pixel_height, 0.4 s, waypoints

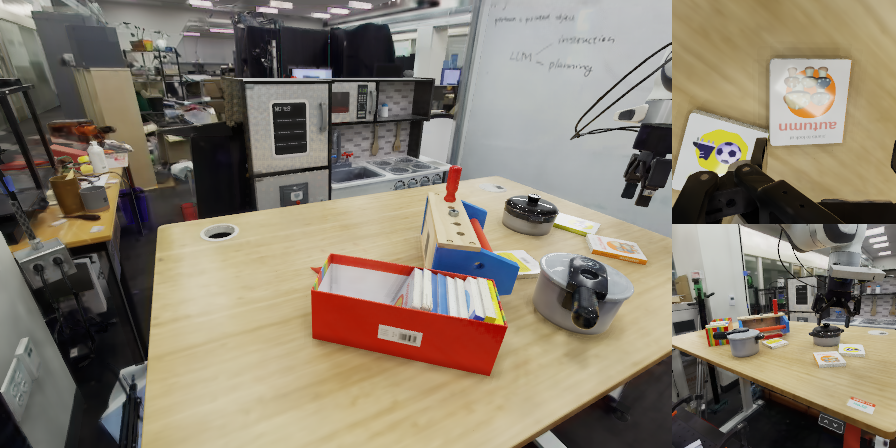R 685 272 683, -7 99 -14, -43 -16 -89, 89. Camera 392, 1 45 89, 100 -2 0

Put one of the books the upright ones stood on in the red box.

R623226062500502500499
